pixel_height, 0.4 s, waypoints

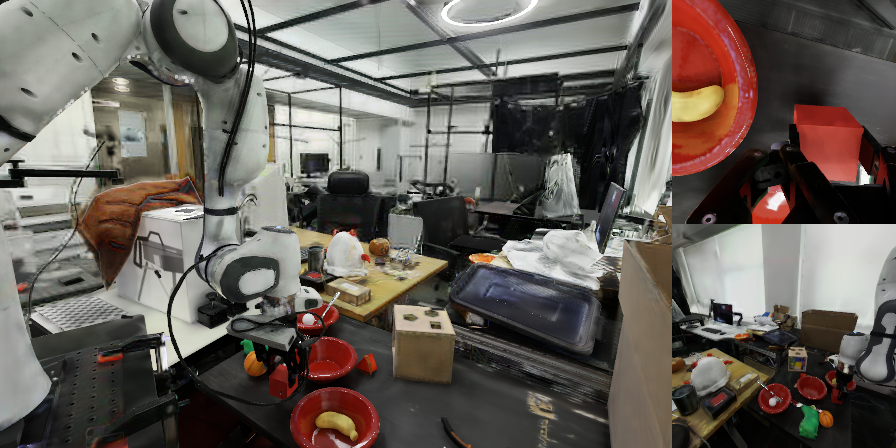R -118 493 637, -2 100 0, -92 -1 39, 49. Camera 564, 0 21 98, 100 -1 0

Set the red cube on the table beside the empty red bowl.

R281387048500502499460
